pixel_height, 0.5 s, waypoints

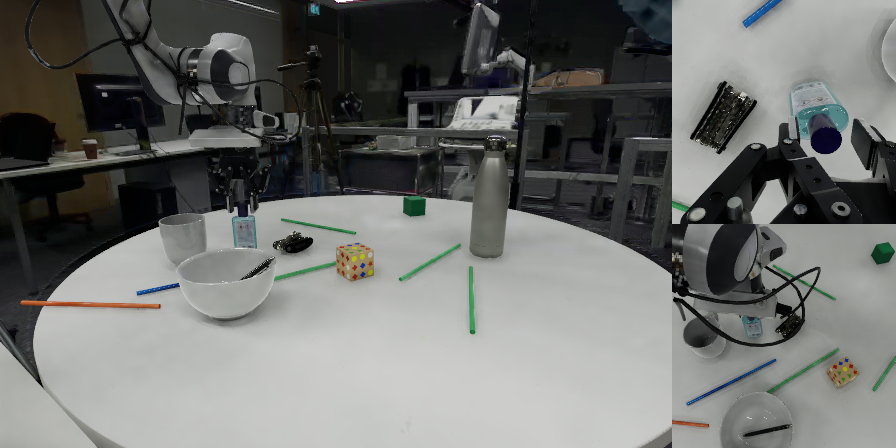R -208 218 884, 0 100 0, -99 -1 11, 46. Camera 326, -1 28 96, 100 2 0

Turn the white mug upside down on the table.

R235190146500500500499
